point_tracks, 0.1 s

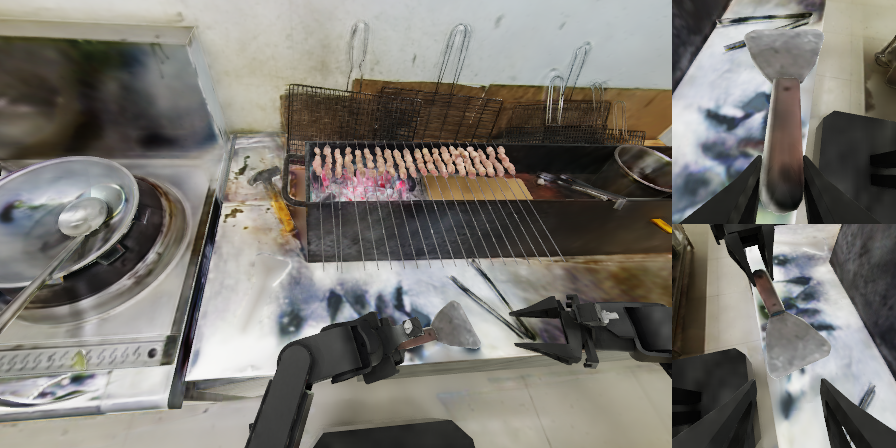R 328 188 477, -82 19 54, 15 -84 52, 49. L 118 228 516, 68 22 70, 27 81 -52, 30. Camera 667, 7 -56 -83
0: (612.1, 331.3, 0.413)
1: (523.8, 350.3, 0.459)
2: (515.7, 309.8, 0.495)
10: (358.5, 348.7, 0.432)
11: (402.2, 356.0, 0.503)
12: (392.1, 329.0, 0.529)

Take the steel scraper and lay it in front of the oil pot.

0: (595.2, 322.3, 0.425)
1: (514.4, 348.4, 0.467)
2: (503.4, 308.2, 0.505)
10: (379.4, 340.0, 0.441)
11: (418.3, 344.5, 0.514)
12: (414.7, 333.7, 0.525)
